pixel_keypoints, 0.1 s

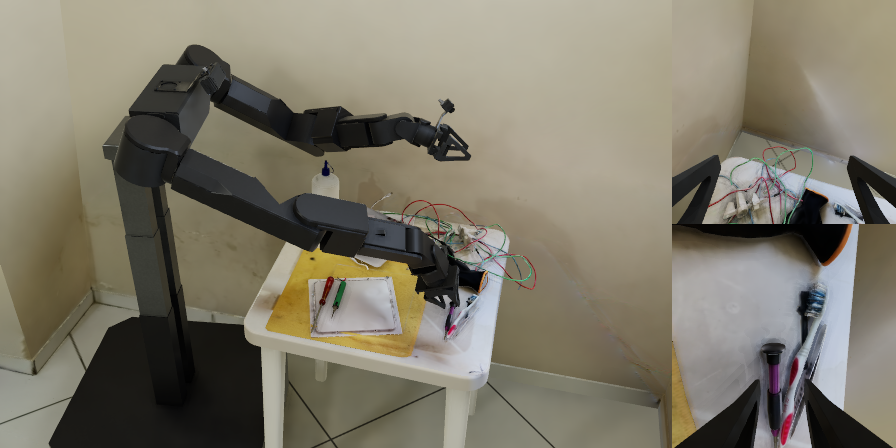R 280 193 1833, 46 71 53, 86 -20 -47, 34. L 329 -186 1918, 92 38 3, -10 33 -94, 99. Camera 1232, 0 -83 -56

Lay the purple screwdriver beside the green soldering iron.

R592577502600629502624623500 L585365500629400500626384500
